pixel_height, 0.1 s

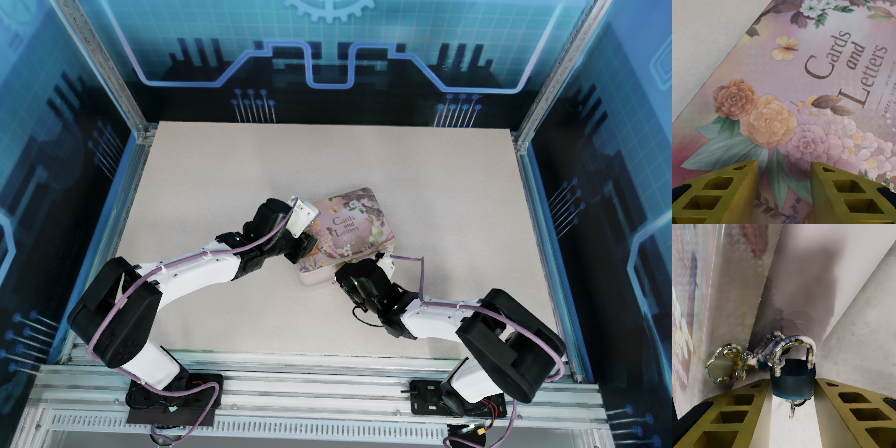R 24 921 382, -44 65 62, 56 74 -38, 23. L -71 867 467, 47 70 54, 75 0 -66, 31. Camera 965, 0 87 50, 100 0 0

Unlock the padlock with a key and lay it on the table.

R348272064508502505489 L303241084493500505501
